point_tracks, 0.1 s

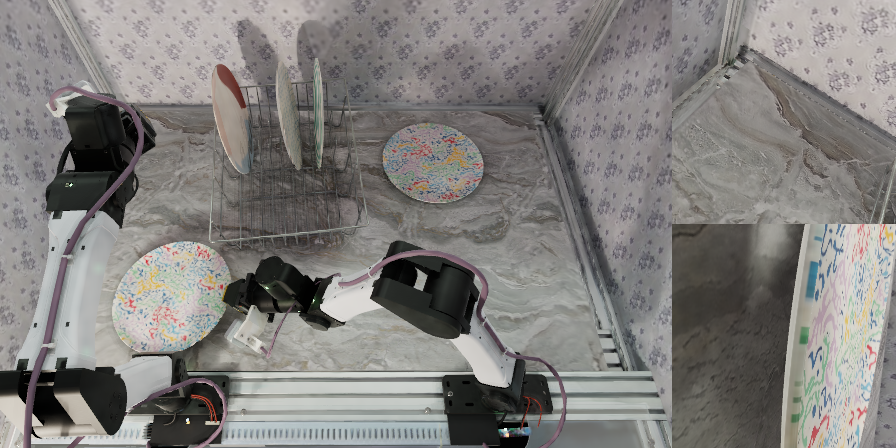R -219 152 942, -88 9 48, -45 -52 -73, 3. L -367 -159 775, -34 -50 80, 83 -55 1, 52. Camera 931, 0 -51 -86
0: (276.2, 297.7, 0.885)
1: (231.7, 300.7, 0.950)
2: (224.7, 296.2, 0.933)
10: (114.0, 156.3, 0.679)
11: (135.2, 117.2, 0.775)
12: (99.0, 141.0, 0.774)

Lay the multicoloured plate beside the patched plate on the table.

0: (282.3, 303.1, 0.903)
1: (242.2, 308.7, 0.976)
2: (235.7, 304.9, 0.962)
10: (114.2, 156.4, 0.679)
11: (135.4, 117.3, 0.775)
12: (99.2, 141.0, 0.775)
